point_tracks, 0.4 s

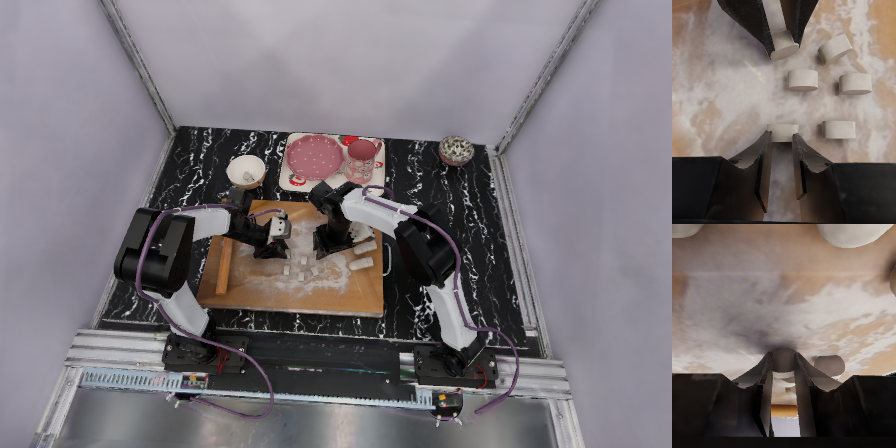R -46 82 998, -15 56 82, 33 81 -49, 19. L -141 78 991, 81 33 48, -5 86 -52, 18. Camera 934, 2 -51 -86
0: (324.8, 229.9, 0.899)
1: (317.7, 247.3, 1.007)
2: (321.9, 258.9, 0.988)
10: (245.4, 238.6, 0.934)
11: (284.7, 258.1, 0.981)
12: (286.3, 245.9, 1.001)

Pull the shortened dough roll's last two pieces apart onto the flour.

0: (324.8, 229.9, 0.900)
1: (318.6, 250.1, 1.003)
2: (320.8, 256.1, 0.993)
10: (245.3, 238.7, 0.933)
11: (285.0, 255.5, 0.986)
12: (285.8, 249.1, 0.996)
